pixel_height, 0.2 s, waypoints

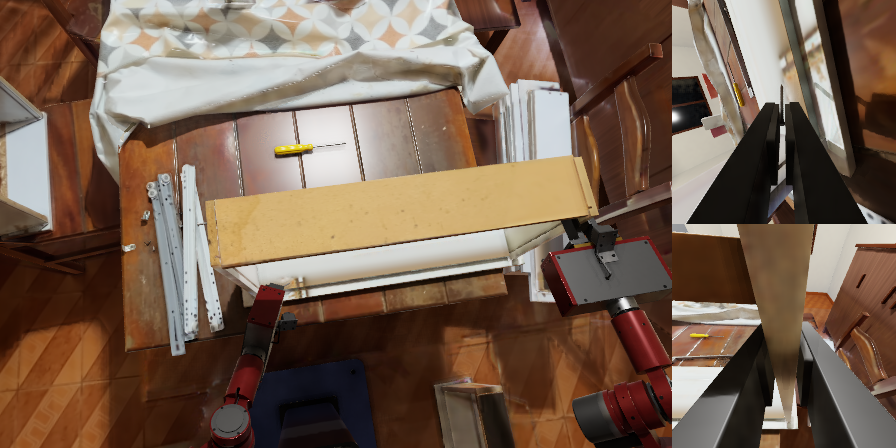R 419 686 204, -14 32 94, 98 -7 17, 13. L -50 921 110, 17 63 76, -17 78 -61, 4. Camera 984, 7 96 26, 100 -7 0

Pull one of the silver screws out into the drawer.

R575216298500500500487 L279276064491498503496
